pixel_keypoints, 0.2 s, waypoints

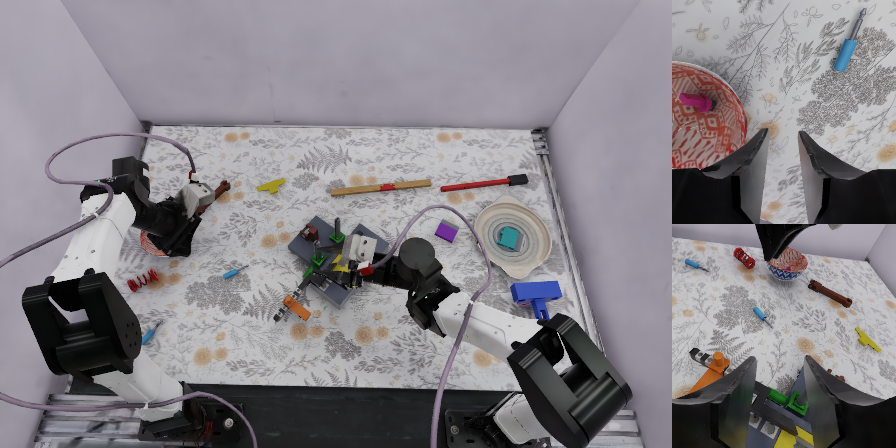R -30 70 774, -98 -17 14, 20 -95 23, 38. L -334 49 882, 32 26 91, 71 57 -42, 25. Camera 909, 0 -46 -89

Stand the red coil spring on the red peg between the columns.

R544567495480568494486529489 L289515491330548498322530492
